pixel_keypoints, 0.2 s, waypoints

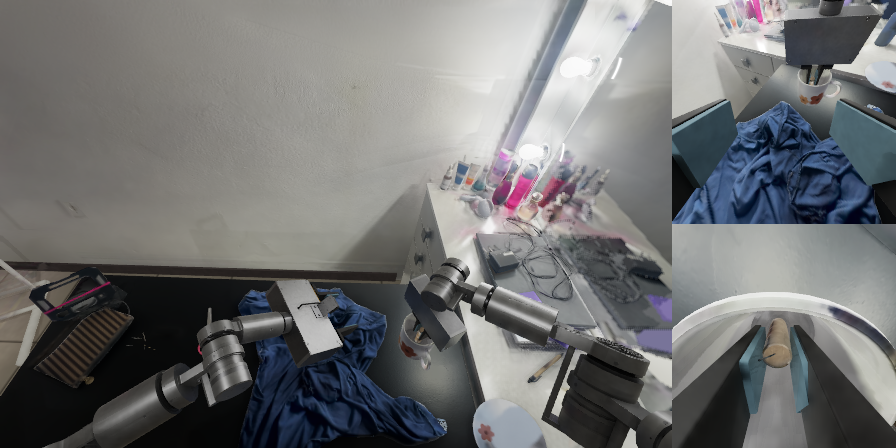R 222 275 823, -2 66 75, 42 69 -59, 17. L 9 190 683, 66 10 74, 48 71 -52, 73. Base. Camera 821, 1 -69 -72

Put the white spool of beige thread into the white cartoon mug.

R597627499579647504592673494 L462643500516663498493604502
